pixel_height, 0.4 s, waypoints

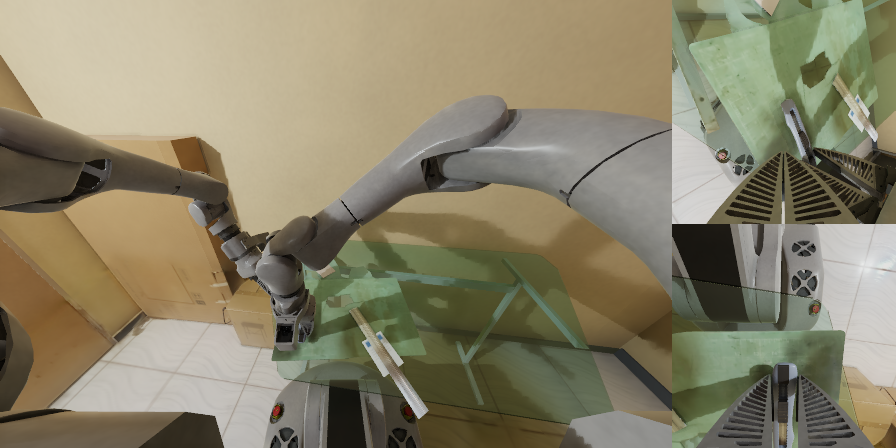R -103 561 329, -1 98 17, -100 0 -2, 28. L -176 513 409, 51 82 -25, 74 -57 -36, 0. Base. Camera 602, 0 51 86, 100 0 0

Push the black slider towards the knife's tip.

R300336028501498499489 L290304076500500500500 B500500500
